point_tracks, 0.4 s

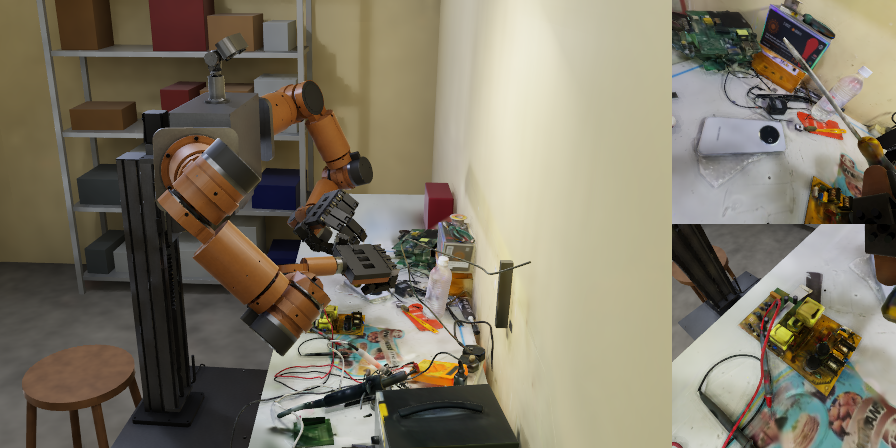R 70 164 1932, -26 62 74, -94 -35 -3, 24, tips -98 -77 146, -98 -115 146, -61 -115 141, -37 -90 43, -19 -109 35. L 39 65 1976, 60 79 7, 69 -48 -54, 54, tips -94 73 150, -106 128 151, -81 145 151, -37 90 42, -18 109 35. Camera 951, 0 -94 -34
0: (372.4, 256.5, 1.843)
1: (367.2, 283.5, 1.932)
2: (352.9, 278.1, 1.931)
3: (-0.098, -0.077, 0.146)
4: (-0.098, -0.115, 0.146)
5: (-0.061, -0.115, 0.141)
6: (-0.037, -0.090, 0.043)
7: (-0.019, -0.109, 0.035)
10: (324.7, 213.6, 1.968)
11: (358.1, 240.0, 1.956)
12: (340.6, 251.6, 1.996)
13: (-0.094, 0.073, 0.150)
14: (-0.106, 0.128, 0.151)
15: (-0.081, 0.145, 0.151)
16: (-0.037, 0.090, 0.042)
17: (-0.018, 0.109, 0.035)

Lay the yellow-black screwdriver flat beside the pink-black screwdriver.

0: (372.4, 256.4, 1.843)
1: (367.0, 283.3, 1.932)
2: (353.2, 278.1, 1.931)
3: (-0.098, -0.078, 0.145)
4: (-0.098, -0.116, 0.147)
5: (-0.061, -0.116, 0.141)
10: (330.5, 222.8, 1.965)
11: (364.7, 248.5, 1.956)
12: (347.2, 260.1, 1.995)
13: (-0.094, 0.073, 0.149)
15: (-0.081, 0.146, 0.151)
16: (-0.037, 0.091, 0.042)
17: (-0.019, 0.109, 0.034)
